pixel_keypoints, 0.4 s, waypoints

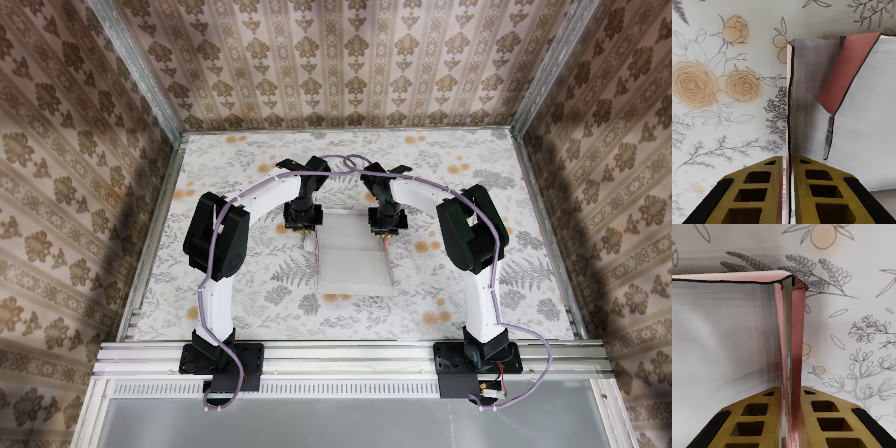R 139 28 1047, 3 51 86, 100 0 -4, 6. L -84 16 1023, 1 50 87, 100 1 -1, 2. Camera 946, -3 -50 -86

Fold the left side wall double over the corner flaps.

R552481501544515501550515501 L476474503482508502477508502
